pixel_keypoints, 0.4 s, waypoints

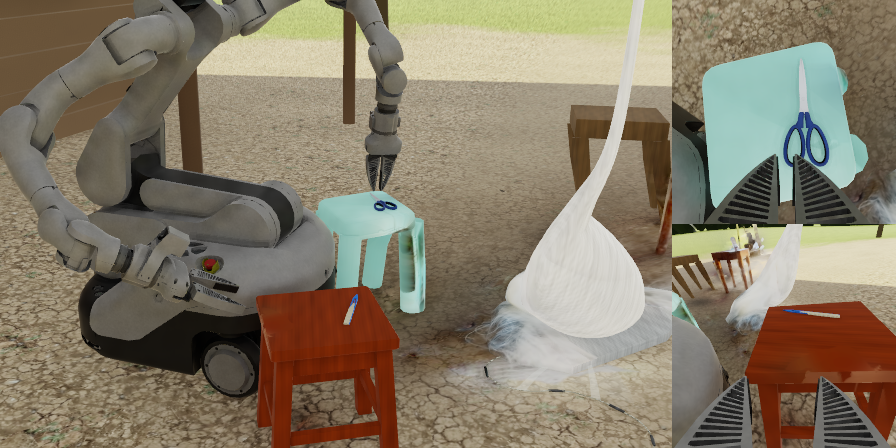R -214 156 1611, 83 35 42, 27 42 -87, 75. L 120 -112 2223, -8 86 51, 97 -5 23, 15. Camera 1060, 0 -94 -34

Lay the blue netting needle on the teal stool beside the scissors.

R354661534394676538406707536 L546387500548443500534443500
